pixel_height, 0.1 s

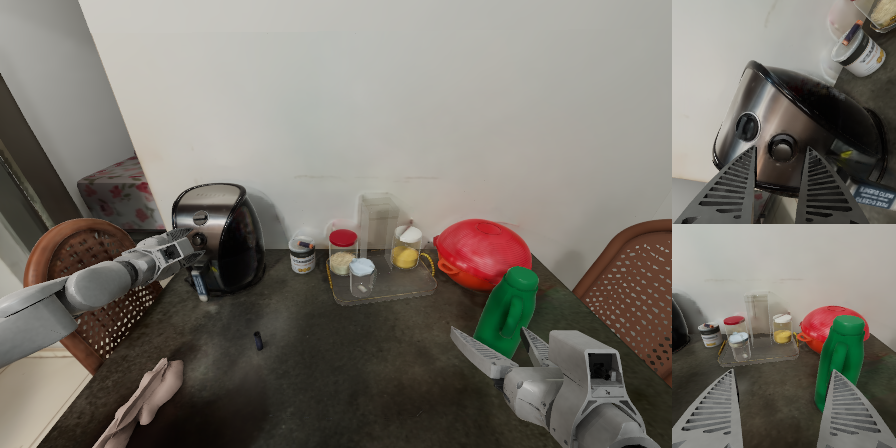R 280 426 330, -2 37 93, 100 3 1, 119. L -409 430 645, 5 32 94, 39 87 -32, 61. Base. Camera 662, 0 50 87, 100 1 0

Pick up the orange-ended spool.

R490334236 L191240242502500500501 B500500500
